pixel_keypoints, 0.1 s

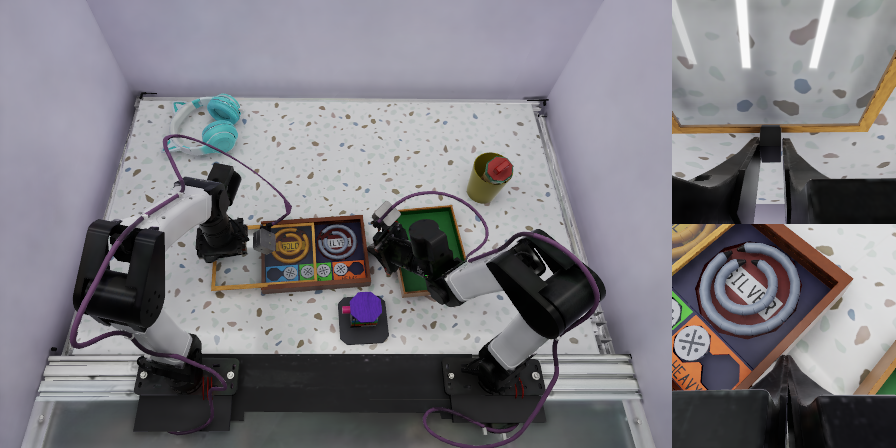R 80 54 1038, -68 -30 67, 66 -65 38, 0. L -274 69 1014, -2 48 88, 7 88 -48, 16. Camera 964, 1 -48 -88

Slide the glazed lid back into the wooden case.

R576564500 L379506500390549503390538496
